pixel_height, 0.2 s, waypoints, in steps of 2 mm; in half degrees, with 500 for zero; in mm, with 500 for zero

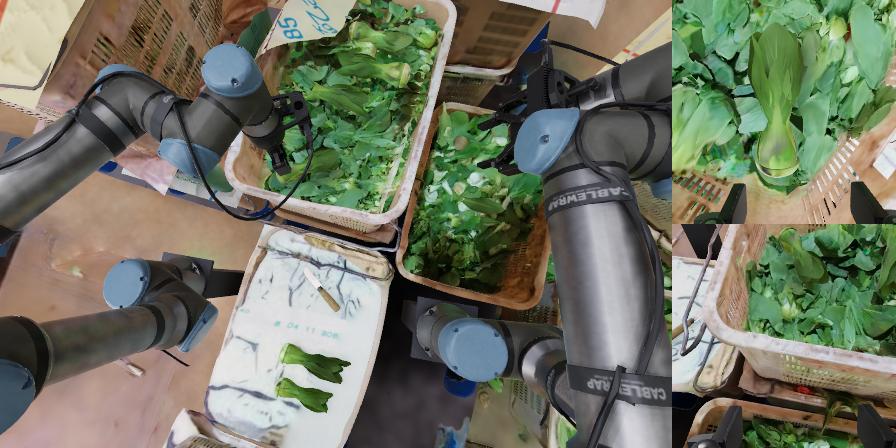R 238 578 257, -57 82 5, 10 1 100, 76. L -187 672 292, 0 100 0, 30 0 -95, 70. Camera 1543, -8 98 18, 100 9 0

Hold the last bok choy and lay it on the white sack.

R481147483500500500501 L286155416499498500499
